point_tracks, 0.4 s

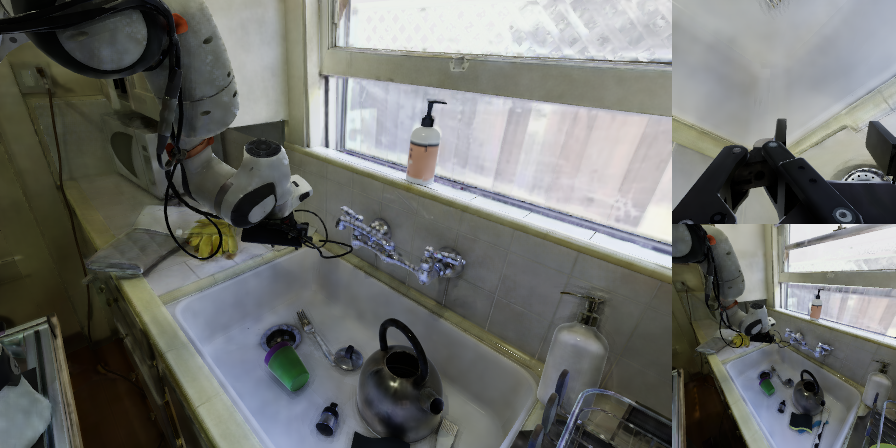R -138 57 934, 0 59 81, -99 -9 7, 62. Camera 559, 2 -89 -46
0: (279.2, 218.1, 0.837)
1: (300.1, 246.2, 0.931)
2: (270.6, 243.3, 0.937)

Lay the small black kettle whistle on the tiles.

0: (291.4, 251.0, 0.743)
1: (312.0, 289.7, 0.813)
2: (279.7, 283.3, 0.828)
